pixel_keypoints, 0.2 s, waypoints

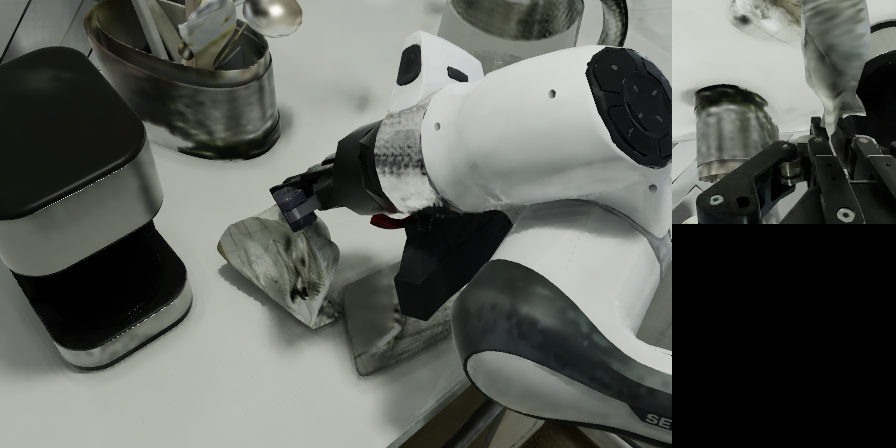R -42 -29 667, -60 9 80, -66 51 -56, 9. Camera 661, 0 -61 -79

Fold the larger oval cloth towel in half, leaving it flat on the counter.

R539418511460441503445457509
